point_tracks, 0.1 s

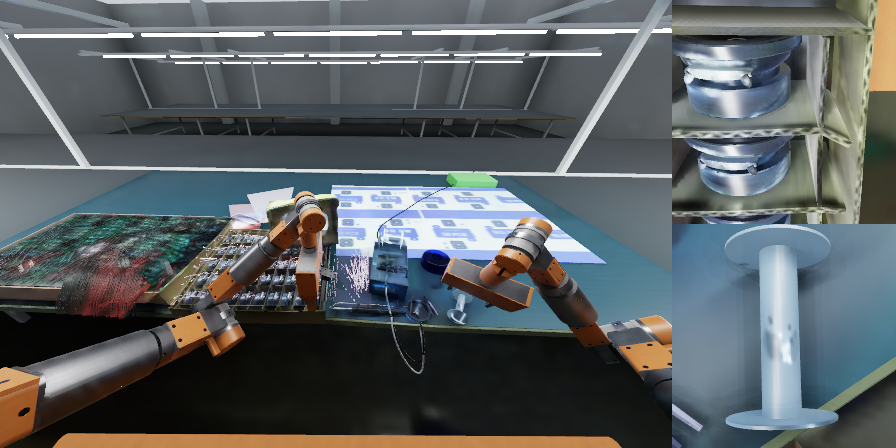R 376 197 608, 27 47 84, 82 35 -45, 88. L -63 193 615, 0 83 56, -3 56 -83, 88. Base. Camera 612, 0 -83 -56
0: (482.0, 283.8, 0.506)
1: (448.8, 284.6, 0.632)
2: (490.9, 303.6, 0.583)
10: (310.9, 260.9, 0.548)
11: (311.6, 308.2, 0.571)
12: (315.8, 277.1, 0.660)
base: (0.000, 0.000, 0.000)

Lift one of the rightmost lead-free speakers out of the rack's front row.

0: (481.1, 284.1, 0.508)
1: (448.4, 285.3, 0.634)
2: (490.5, 304.2, 0.584)
10: (310.8, 261.8, 0.550)
11: (311.4, 309.0, 0.572)
12: (315.6, 277.8, 0.662)
